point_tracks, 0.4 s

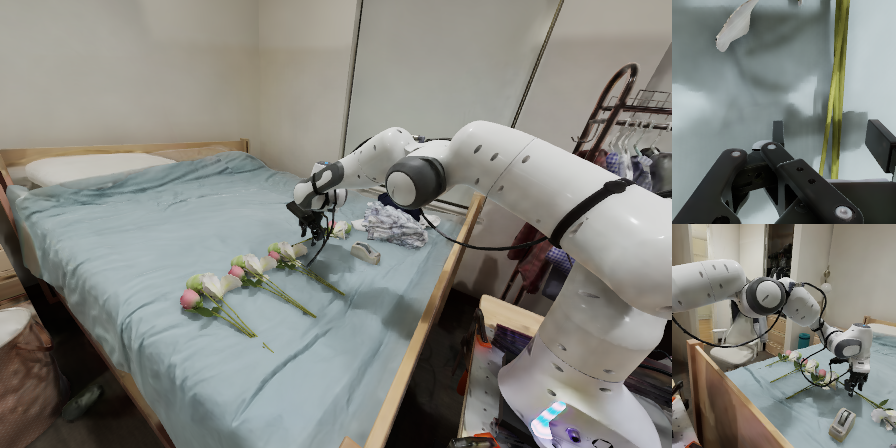R -118 67 1055, -24 82 53, -68 -53 51, 64. Camera 537, 10 -90 -42
0: (313.8, 216.3, 0.992)
1: (314.7, 245.4, 1.034)
2: (302.4, 234.4, 1.077)

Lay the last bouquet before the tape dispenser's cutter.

0: (312.4, 217.9, 0.999)
1: (309.3, 242.9, 1.056)
2: (305.0, 238.9, 1.071)
